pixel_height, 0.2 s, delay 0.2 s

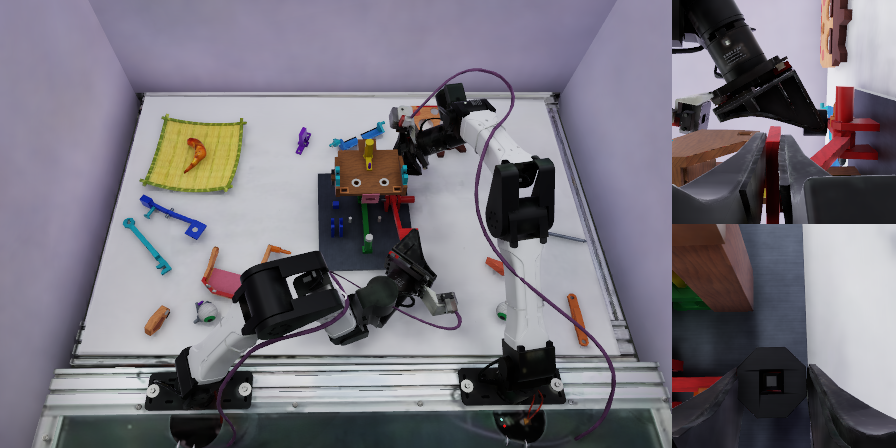R 140 888 656, -87 49 -3, -2 2 100, 32. L 173 851 444, 65 0 76, 2 100 -1, 9. Camera 954, 1 87 49, 100 -1 0

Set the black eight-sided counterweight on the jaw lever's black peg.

R391166067500500501517 L415238102500500500518
